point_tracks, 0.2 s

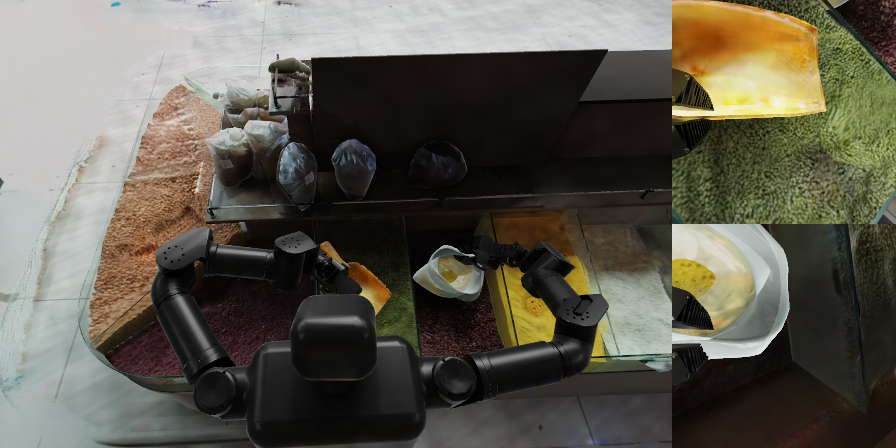R 413 105 1383, -54 7 84, 28 -92 26, 8. L 30 206 1264, 34 49 80, -67 72 -16, 4. Camera 1363, 0 -56 -83
0: (489.6, 254.8, 1.282)
1: (458.1, 259.1, 1.379)
2: (459.8, 251.1, 1.386)
10: (331.9, 275.6, 1.168)
11: (343.0, 293.8, 1.262)
12: (348.2, 288.0, 1.266)

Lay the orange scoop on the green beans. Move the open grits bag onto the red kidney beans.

0: (489.6, 254.8, 1.282)
1: (458.4, 257.9, 1.380)
2: (459.6, 252.3, 1.385)
10: (340.0, 282.8, 1.173)
11: (348.0, 299.6, 1.271)
12: (352.8, 295.3, 1.274)
